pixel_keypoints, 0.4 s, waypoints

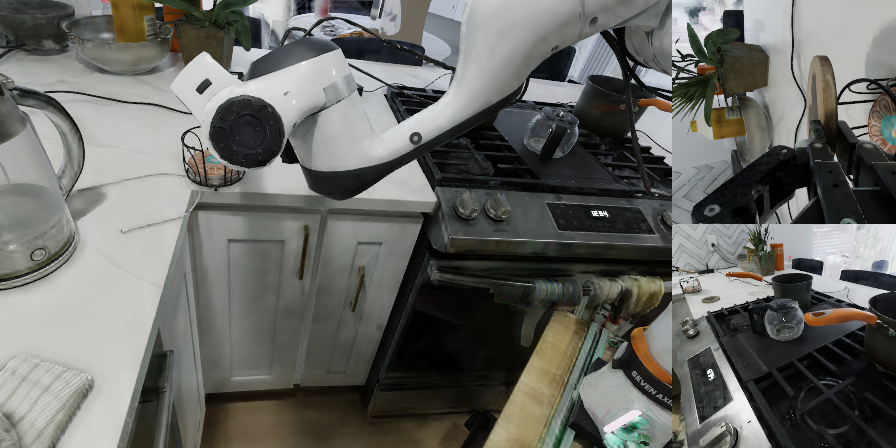R -176 -190 691, -27 -31 91, -5 95 31, 10. Camera 461, 14 -77 -62

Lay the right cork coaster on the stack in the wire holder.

R381345488381335495381352489
